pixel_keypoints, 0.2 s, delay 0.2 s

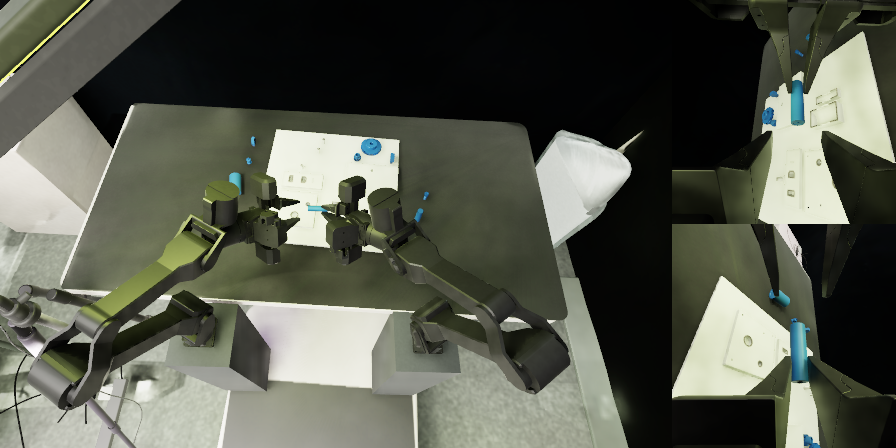R -21 -28 856, -73 -32 60, 3 -90 -44, 10. L -90 -28 840, 75 -26 61, -2 91 41, 36. Camera 887, 1 -47 -88

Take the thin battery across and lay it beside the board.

R533508500490487497491475503 L410508492460505495459466490
